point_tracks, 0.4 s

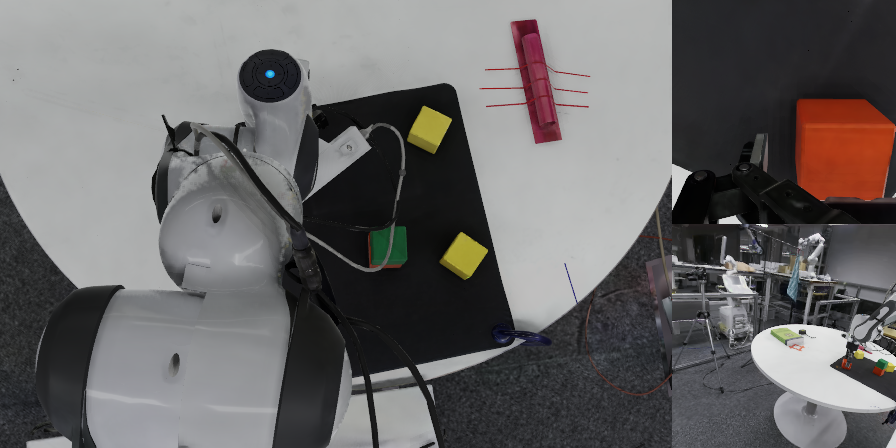R -75 -104 1162, 0 19 98, -78 62 -12, 86. Camera 1153, -1 -18 -98
0: (282.7, 133.9, 1.044)
1: (314.7, 136.9, 1.168)
2: (261.2, 178.0, 1.155)

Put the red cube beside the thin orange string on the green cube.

0: (282.5, 133.9, 1.044)
1: (313.8, 137.7, 1.167)
2: (261.9, 177.2, 1.156)
